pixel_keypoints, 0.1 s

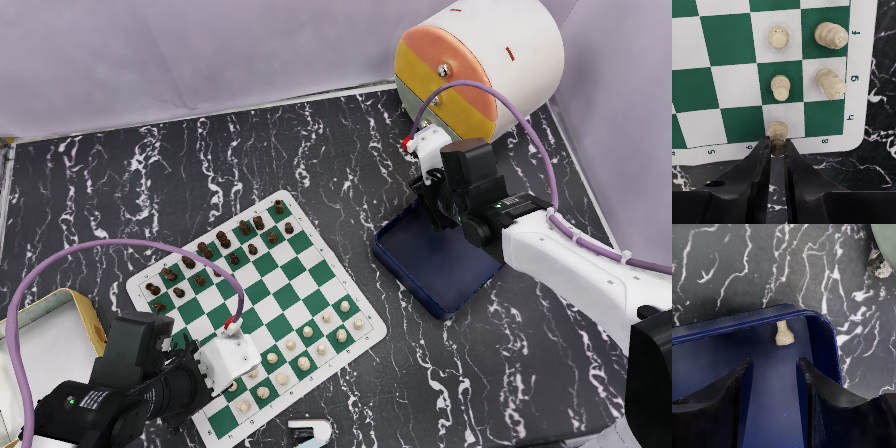R 183 -39 771, -16 -28 95, 84 -55 -2, 33. L -191 246 648, 39 18 90, 52 77 -38, 10. Camera 754, 0 -40 -92

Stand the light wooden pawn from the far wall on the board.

R632489511590471510618446507 L306778502373767503368748498
